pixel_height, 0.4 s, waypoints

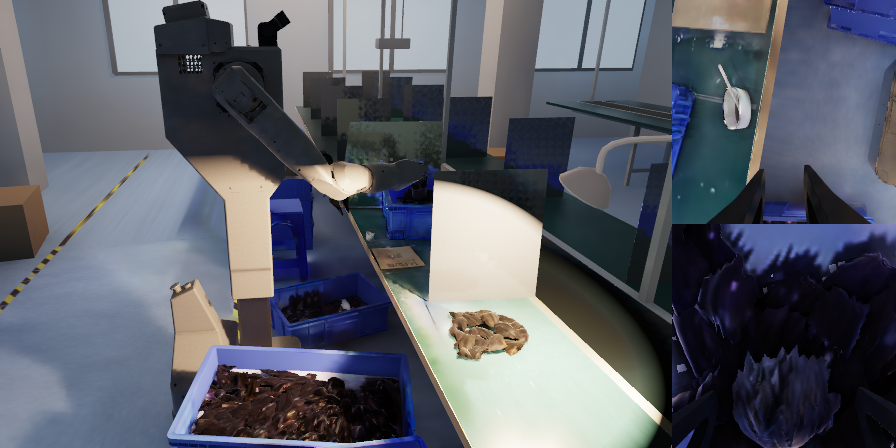R 352 670 2005, 16 86 48, 95 -1 -30, 86. L 34 638 1890, 38 86 -34, -91 29 -30, 24. Base. Camera 751, 0 34 94, 100 0 0

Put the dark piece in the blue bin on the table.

R420209085501499499501 L345211113500500500501 B500500500
